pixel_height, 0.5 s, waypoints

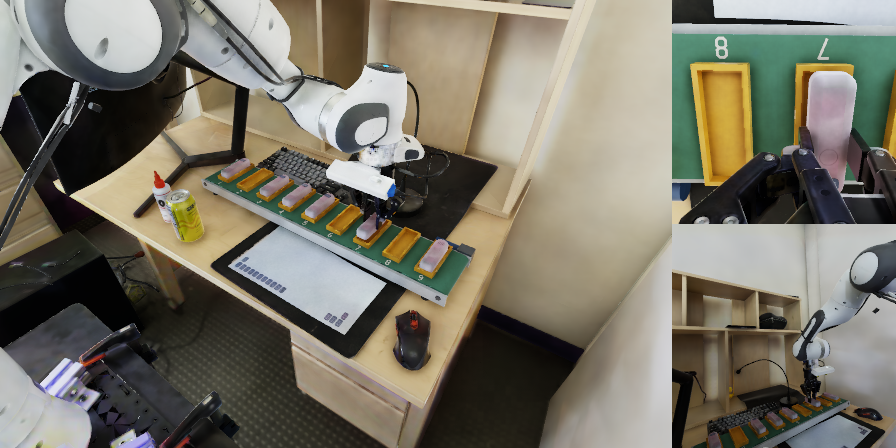R 81 552 674, -1 100 0, -81 0 59, 30. Camera 632, -1 64 77, 100 1 0

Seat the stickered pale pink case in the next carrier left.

R374223072500502499471
